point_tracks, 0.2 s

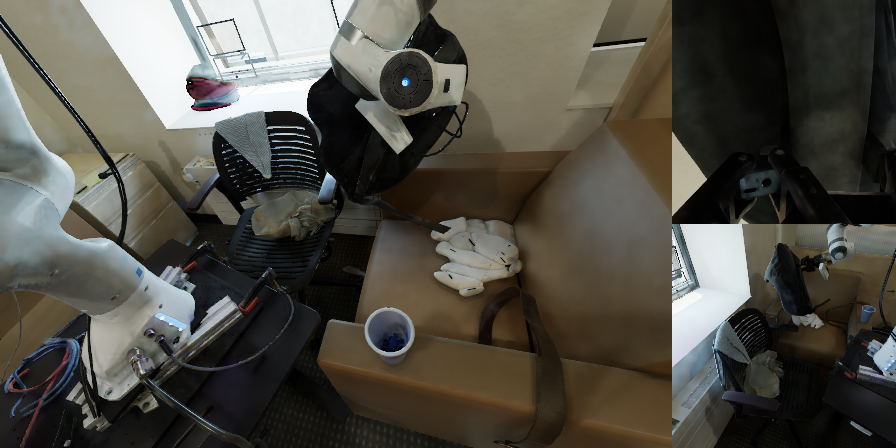R 192 -320 661, 29 -38 88, -67 -73 -10, 51. Camera 533, -19 -68 -71
0: (413.8, 88.4, 0.556)
1: (425.6, 102.3, 0.664)
2: (406.4, 79.2, 0.657)

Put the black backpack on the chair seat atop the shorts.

0: (402.8, 71.2, 0.521)
1: (410.3, 81.3, 0.628)
2: (401.5, 70.1, 0.624)
